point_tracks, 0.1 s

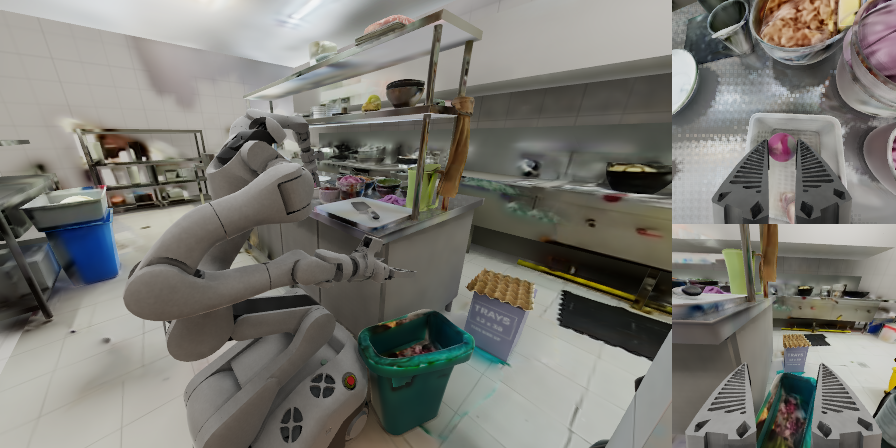R 215 151 831, 73 13 67, 64 23 -73, 119. L -123 -245 1527, 20 75 63, 51 47 -72, 50. Camera 352, -1 -94 -34
0: (376.5, 267.2, 0.750)
1: (382.0, 260.6, 0.882)
2: (415.3, 275.0, 0.780)
10: (311.9, 168.8, 1.451)
11: (319.3, 187.6, 1.502)
12: (314.3, 183.8, 1.552)

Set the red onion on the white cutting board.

10: (310.6, 163.3, 1.423)
11: (317.9, 182.3, 1.478)
12: (313.8, 179.0, 1.521)
